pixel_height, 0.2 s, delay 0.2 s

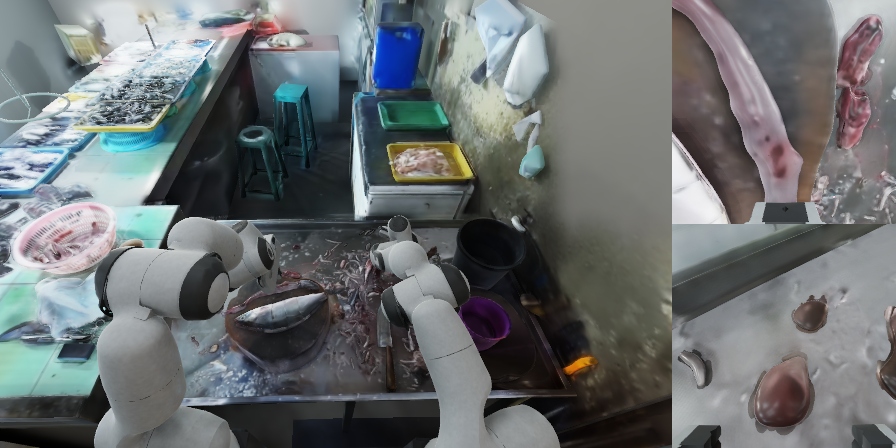R 306 1063 864, 25 89 38, 84 0 -55, 65. L -203 955 630, 32 95 3, 0 -3 100, 0. Camera 1129, 1 73 68, 100 -1 0

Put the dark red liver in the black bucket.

R402244067500500500503 L280266182501544505500
